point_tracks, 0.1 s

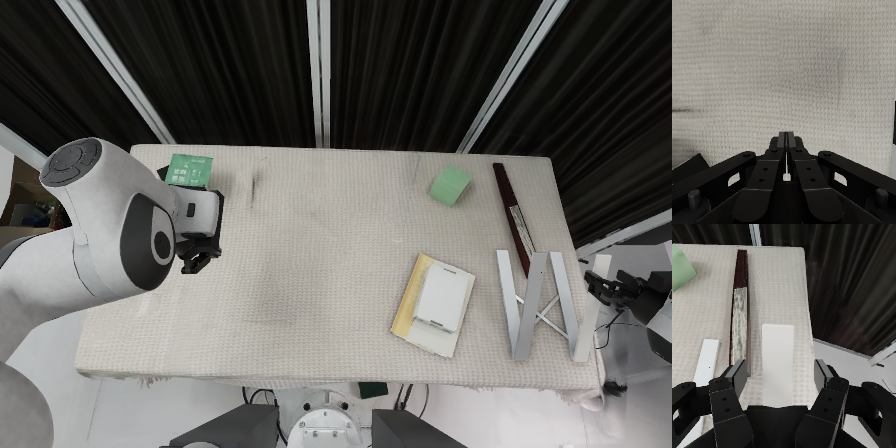R 555 108 734, -2 -32 95, 100 0 2, 60. L -235 50 681, 14 36 92, 0 93 -36, 1. Camera 863, 2 -36 -93
0: (658.7, 308.9, 0.621)
1: (588.1, 277.1, 0.733)
2: (626.5, 276.7, 0.735)
10: (178.1, 228.5, 0.571)
11: (211.9, 255.7, 0.678)
12: (213.2, 245.1, 0.685)

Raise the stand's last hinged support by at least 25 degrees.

0: (664.2, 313.0, 0.610)
1: (591.7, 279.9, 0.722)
2: (630.3, 280.1, 0.725)
10: (178.0, 228.6, 0.571)
11: (211.8, 255.4, 0.678)
12: (213.1, 245.3, 0.685)
